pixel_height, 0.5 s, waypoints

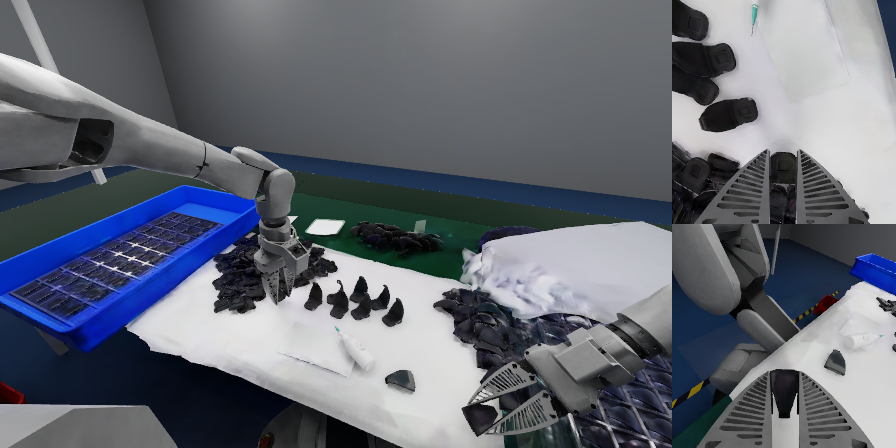R 259 521 238, -75 65 -11, -32 -21 92, 34. L -147 541 538, -5 100 4, -68 0 -73, 33. Base. Camera 585, 0 51 86, 100 0 0

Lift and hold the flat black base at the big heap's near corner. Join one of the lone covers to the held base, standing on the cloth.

R483412068503498501466 L280295048500506500467 B500500500
